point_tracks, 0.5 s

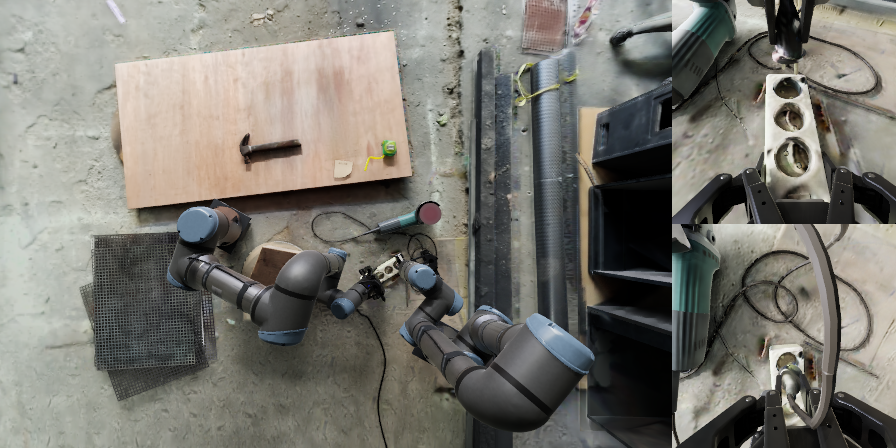R 270 176 1228, 1 4 100, 48 88 -4, 24. L 189 228 1322, 55 -26 79, 46 89 -3, 63. Camera 1331, -1 -4 -100
0: (408.7, 270.3, 1.108)
1: (399.3, 262.1, 1.229)
2: (404.5, 271.6, 1.227)
10: (365.8, 287.2, 1.227)
11: (383.1, 284.1, 1.320)
12: (374.3, 267.2, 1.323)

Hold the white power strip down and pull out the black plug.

0: (434.3, 264.2, 1.132)
1: (414.3, 267.8, 1.239)
2: (417.1, 271.9, 1.238)
10: (365.4, 288.2, 1.209)
11: (384.1, 287.4, 1.302)
12: (372.6, 265.4, 1.306)
